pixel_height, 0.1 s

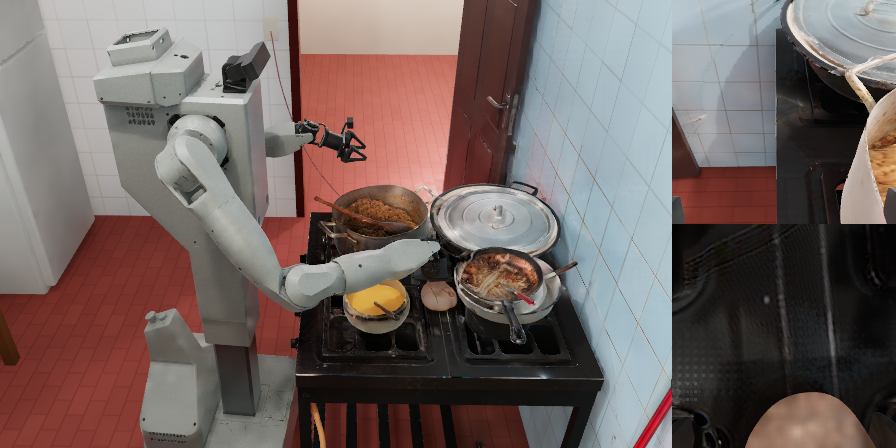R 309 1285 1559, 18 87 45, 98 -16 -10, 79. L 98 1059 2007, 93 37 -2, -2 0 -100, 89. Camera 1320, 0 56 83, 100 0 0

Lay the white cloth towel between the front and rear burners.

R433278042501500498501 L363152261
